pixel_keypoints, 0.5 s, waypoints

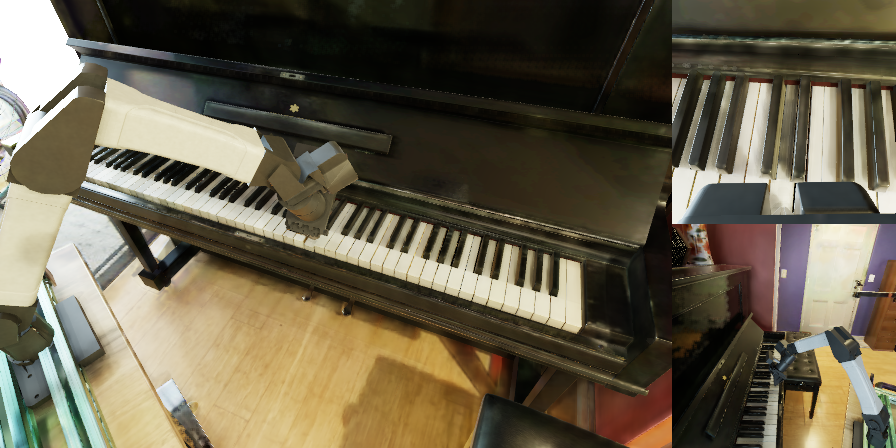R -44 24 754, 15 16 98, 95 24 -19, 0. Camera 556, -5 -71 -71

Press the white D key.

R461507508471518506481522507
